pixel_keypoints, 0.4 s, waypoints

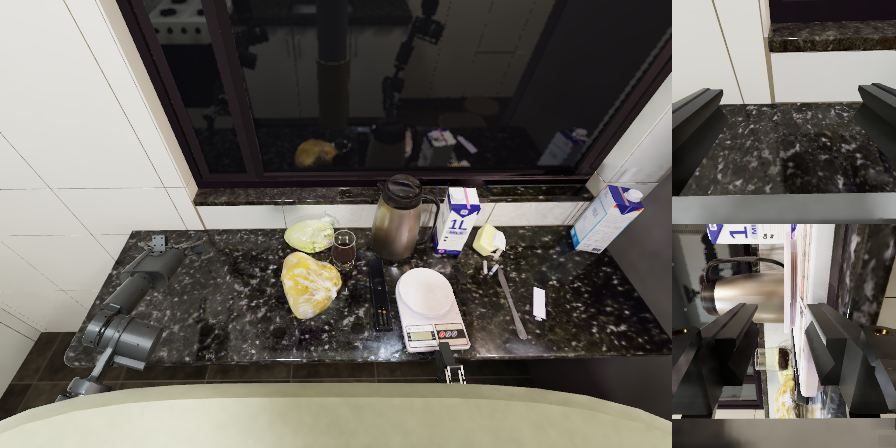R 252 303 758, -5 -75 66, 0 66 75, 32. L -401 32 839, -3 -42 91, 100 -3 2, 78. Base. Camera 806, 0 -67 -75

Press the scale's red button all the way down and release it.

R625773472611682487606693478 L327554500367517500330519500 B500500500
